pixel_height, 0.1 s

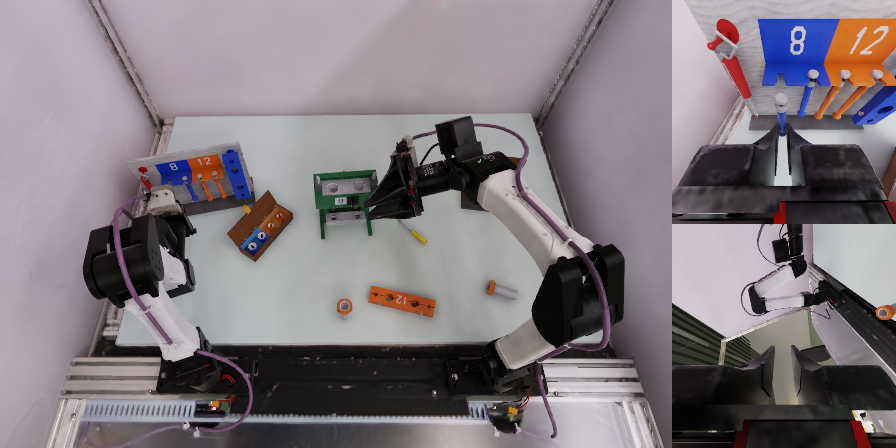R 56 650 422, -96 24 -12, 26 93 -25, 26. L -404 881 570, -21 15 97, 98 0 21, 10. Camera 960, -1 86 51, 100 1 0

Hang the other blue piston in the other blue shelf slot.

R372206311500500500499 L178208079500500500490
